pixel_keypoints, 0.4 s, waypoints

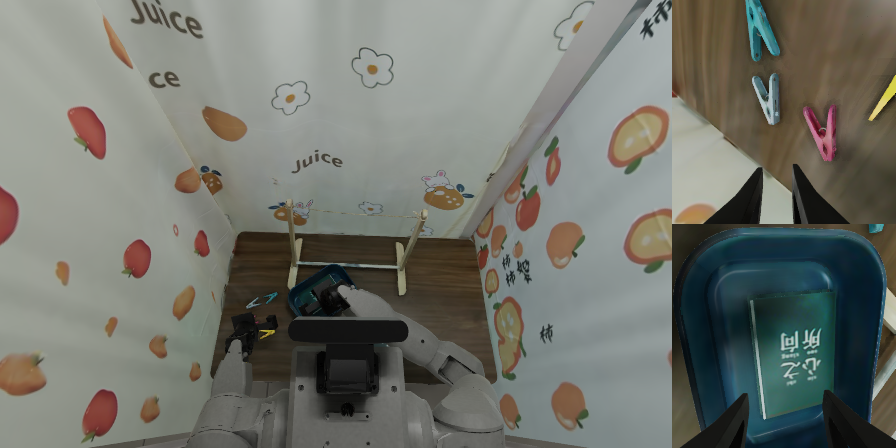R -48 265 1208, -27 30 91, -50 -86 13, 45. L -306 332 1200, -13 -11 99, 21 97 13, 18. Camera 1304, -1 -47 -88

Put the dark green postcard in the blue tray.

R498613497493630498484601499 L408662499414651500411632499
